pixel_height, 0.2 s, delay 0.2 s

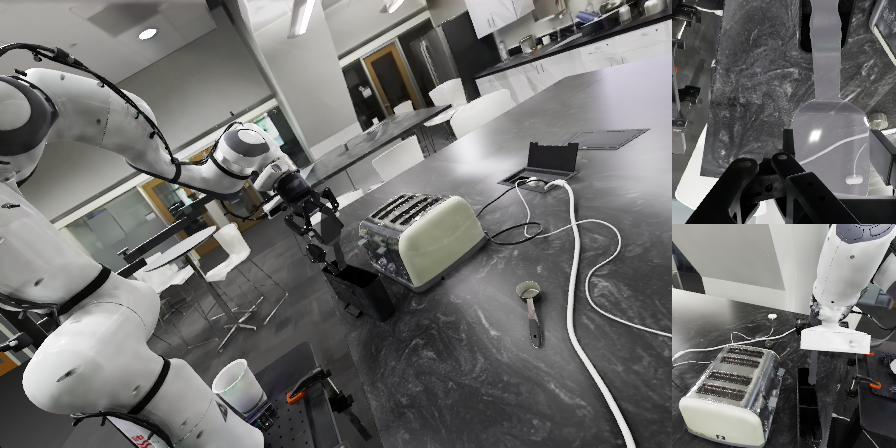R -148 243 727, 25 87 -42, 87 -1 50, 57. Camera 512, -16 30 94, 88 48 0

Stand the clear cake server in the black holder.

R330229267494499499460
